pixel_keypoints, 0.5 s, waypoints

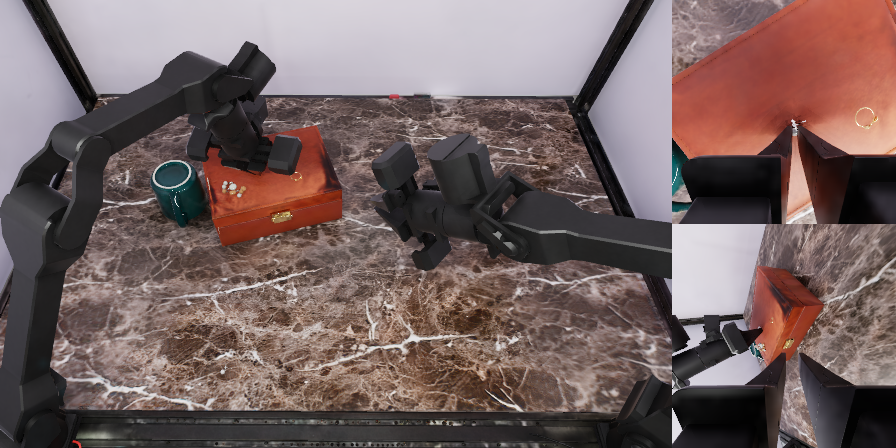R 65 -30 699, -61 -14 78, 42 78 46, 11. L -143 -96 825, 13 38 92, 96 17 -21, 3. Camera 721, 0 -58 -82

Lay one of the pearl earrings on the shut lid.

R604485500538456498547485501 L398365499430422498412418501
